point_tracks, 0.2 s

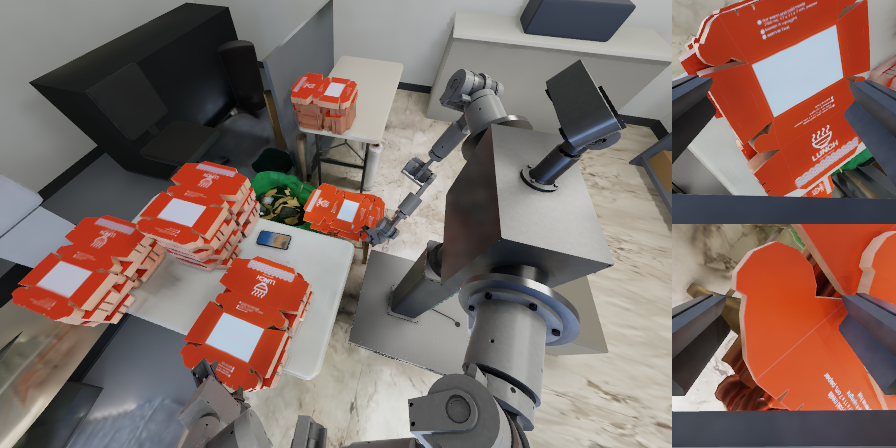R 184 79 1439, -29 9 95, -50 -87 -7, 65. L -271 379 559, -30 24 92, -67 -74 -3, 74. Camera 1051, 0 -53 -85
0: (373.5, 235.7, 1.325)
1: (368.3, 242.2, 1.442)
2: (361.8, 230.7, 1.436)
10: (216.8, 401.6, 0.448)
11: (212.5, 364.4, 0.557)
12: (238.8, 391.9, 0.560)

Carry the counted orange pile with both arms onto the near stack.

0: (373.7, 236.1, 1.326)
1: (368.1, 242.2, 1.445)
2: (361.6, 230.5, 1.436)
